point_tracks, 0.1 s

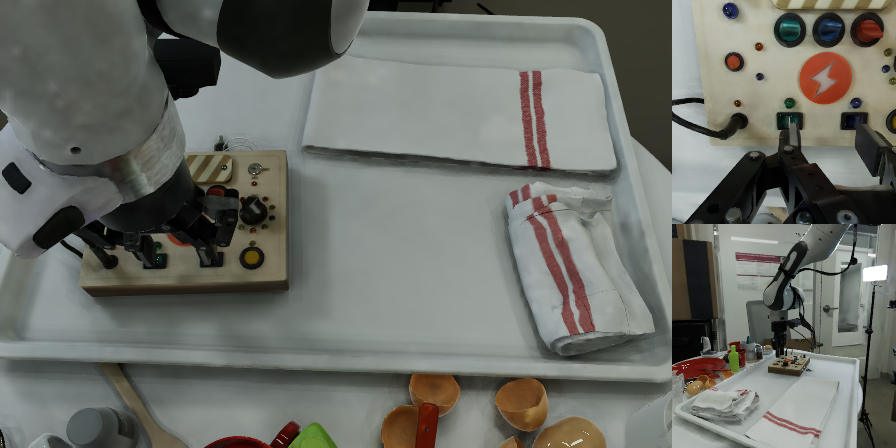R -144 27 515, -2 45 90, 100 -2 3, 48. Camera 534, 2 -46 -89
0: (139.3, 186.8, 0.408)
1: (140.6, 253.9, 0.514)
2: (215.2, 252.2, 0.516)

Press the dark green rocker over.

0: (141.2, 188.9, 0.411)
1: (142.1, 255.3, 0.517)
2: (216.5, 253.4, 0.520)
